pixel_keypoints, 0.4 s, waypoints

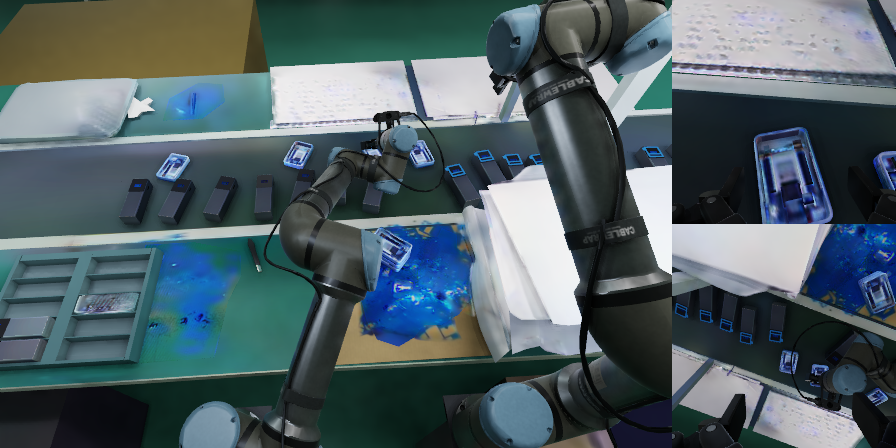R 363 -285 787, 3 27 96, -90 42 -9, 88. L 153 -283 1371, -10 -18 98, 99 -15 7, 88. Camera 1047, -2 -57 -82

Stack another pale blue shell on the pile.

R708225500700276499657304500 L552396551554392549527403541
